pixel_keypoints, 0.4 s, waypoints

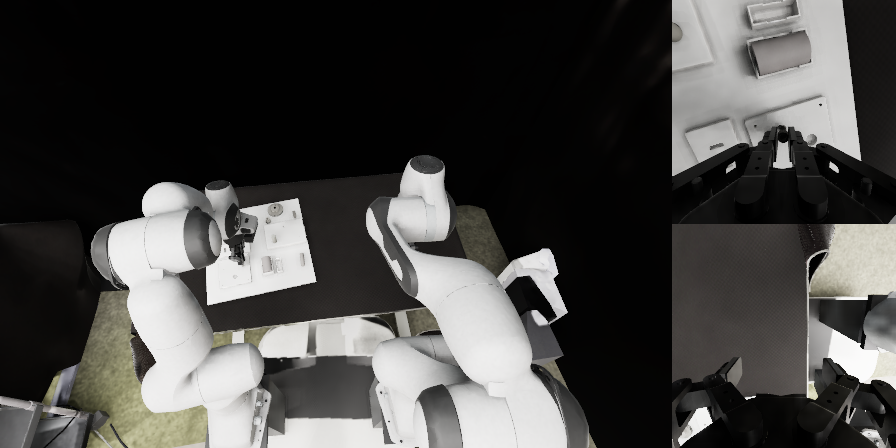R 190 61 1019, 0 57 82, 7 82 -56, 85. L -340 125 1286, 3 73 68, -3 68 -73, 12. Camera 1194, -1 -55 -83

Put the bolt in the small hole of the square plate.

L398519507405557510407551503
